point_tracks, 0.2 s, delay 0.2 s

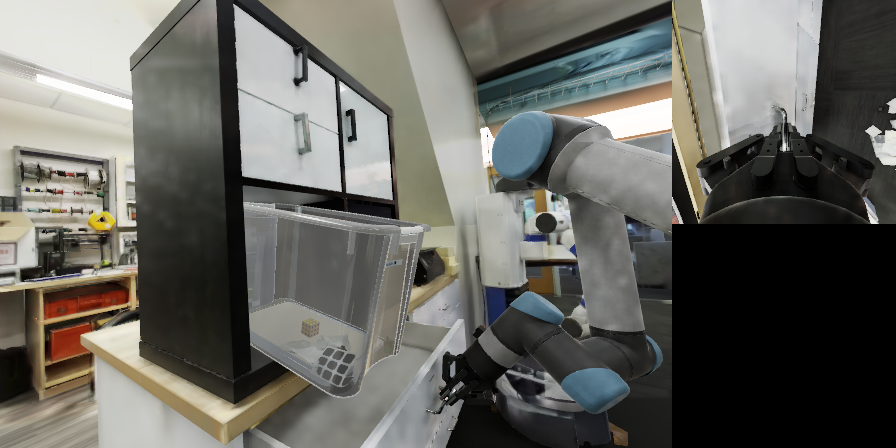R 261 396 633, -47 81 35, 66 59 -47, 8. Camera 281, -6 -100 4
0: (483.1, 362.4, 0.591)
1: (443.9, 390.1, 0.640)
2: (454.1, 400.7, 0.627)

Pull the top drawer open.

0: (501.5, 365.9, 0.571)
1: (462.9, 398.0, 0.615)
2: (471.3, 406.0, 0.605)
